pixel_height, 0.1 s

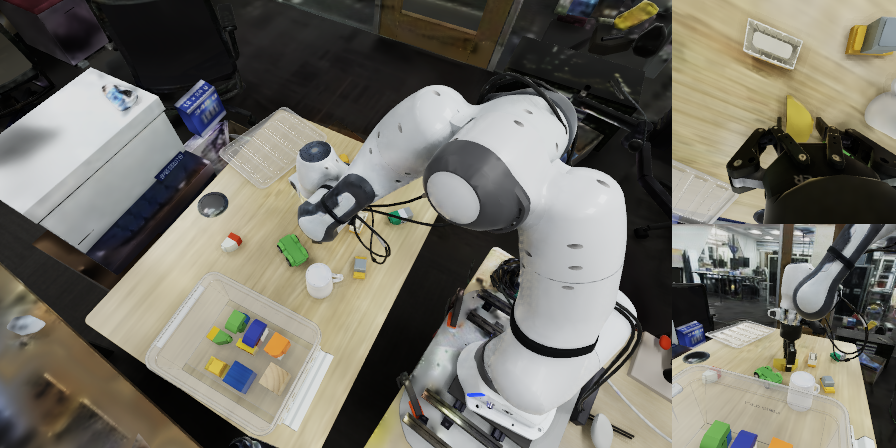R -46 918 515, 0 100 0, -10 0 -100, 63. Camera 939, 0 86 51, 100 0 0

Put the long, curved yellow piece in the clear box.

R320231020500500500460
